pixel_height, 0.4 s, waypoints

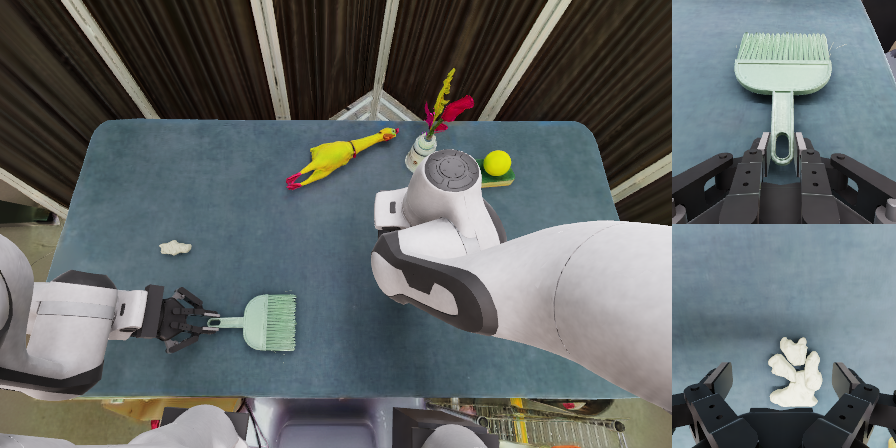R 166 732 259, 4 100 6, 6 -6 100, 85. L -264 807 97, 73 68 1, 3 -2 -100, 20. Camera 835, 1 93 38, 100 -1 0

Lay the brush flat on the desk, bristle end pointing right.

R431241073494500504501 L210320024503501501480
